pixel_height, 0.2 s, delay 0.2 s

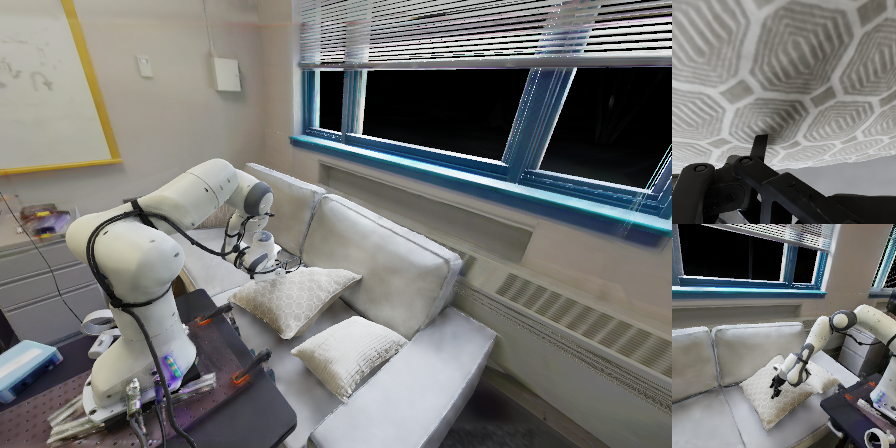R -315 852 1077, -12 93 35, -94 1 -35, 85. Camera 998, 2 44 90, 100 -4 0

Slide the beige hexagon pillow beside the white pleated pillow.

R267284139496499500500
